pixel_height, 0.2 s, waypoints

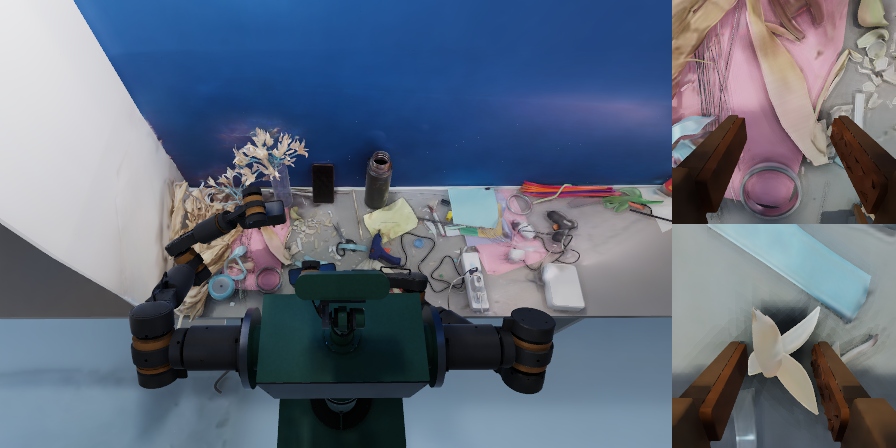R -84 1252 484, -3 98 21, 99 0 16, 30. L -237 1130 631, -4 98 20, 99 1 16, 39. Camera 1266, -1 87 49, 100 1 0

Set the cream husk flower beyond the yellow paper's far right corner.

R314282014500500500492 L266226135500500500501
